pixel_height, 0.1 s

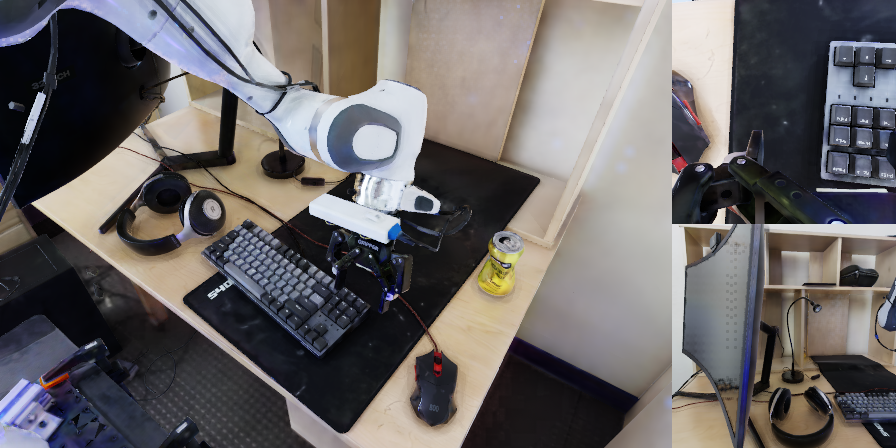R 31 560 448, -18 90 -40, -77 12 62, 88. Camera 638, -1 66 75, 100 2 0

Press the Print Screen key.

R361301060500502501500
